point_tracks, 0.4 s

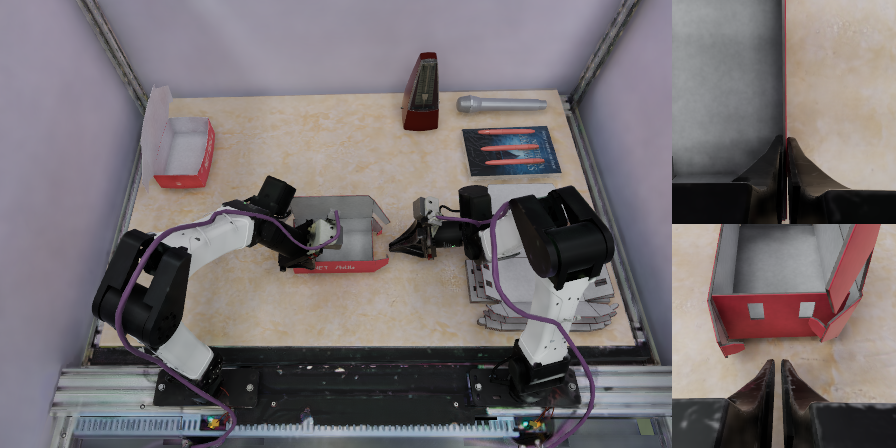R 130 47 1034, -97 8 21, 3 -88 48, 4. L -51 85 1006, 67 38 64, 0 86 -51, 2. Camera 969, -4 -49 -87
0: (450.4, 241.6, 1.008)
1: (394.8, 250.5, 1.028)
2: (394.6, 240.5, 1.040)
10: (270.1, 243.8, 0.929)
11: (312.3, 268.1, 1.000)
12: (312.6, 258.9, 1.011)

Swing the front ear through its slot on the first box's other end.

0: (450.4, 242.7, 1.009)
1: (394.8, 251.7, 1.029)
2: (394.6, 241.7, 1.041)
10: (270.9, 243.0, 0.929)
11: (313.1, 266.8, 1.001)
12: (313.4, 258.4, 1.011)
